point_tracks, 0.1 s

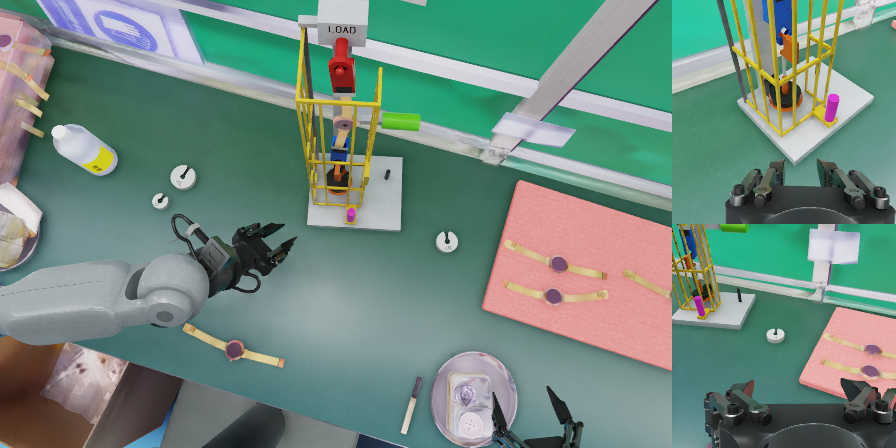R 302 275 767, -8 -66 75, 99 -10 1, 89. L -94 17 902, 48 -30 82, 71 69 -17, 35. Camera 997, 0 -24 -97
0: (552.2, 470.1, 0.677)
1: (488.0, 396.3, 0.767)
2: (554.6, 389.1, 0.768)
10: (247.2, 255.1, 0.803)
11: (297.1, 243.1, 0.898)
12: (277.2, 223.2, 0.907)

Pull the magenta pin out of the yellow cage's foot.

0: (552.4, 470.1, 0.678)
1: (488.0, 396.4, 0.767)
2: (554.6, 389.1, 0.768)
10: (259.0, 251.1, 0.809)
11: (306.9, 240.5, 0.905)
12: (287.6, 220.8, 0.914)
